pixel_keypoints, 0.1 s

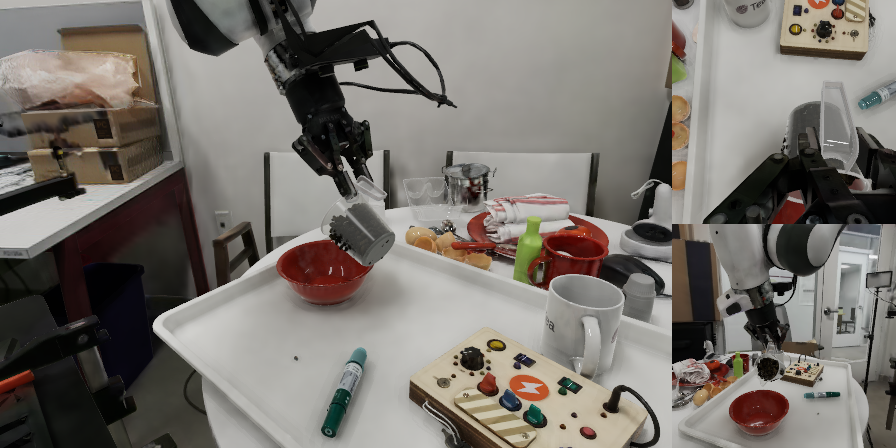R 29 -51 622, 42 91 -4, -73 31 -61, 27. Camera 405, -5 -92 -39

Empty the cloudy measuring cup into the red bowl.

R470357564521447530512453554
